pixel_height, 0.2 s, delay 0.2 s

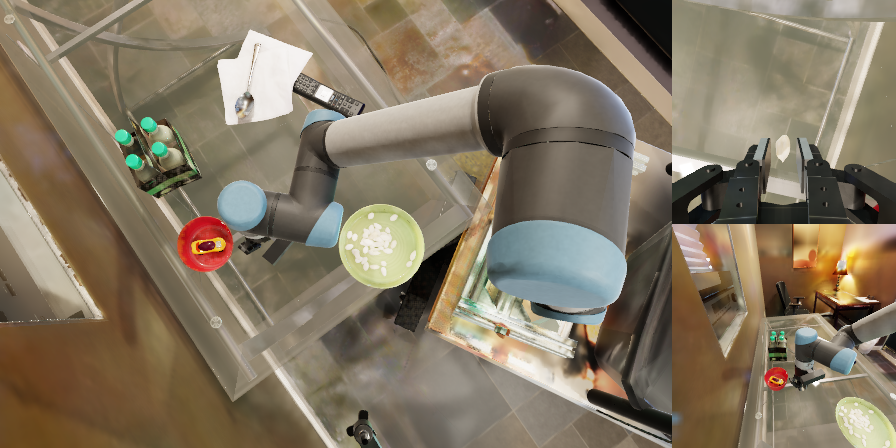R -145 953 146, 0 100 0, -63 0 -78, 20. Camera 975, 0 99 17, 100 0 0

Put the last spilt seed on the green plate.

R269232021500500500499
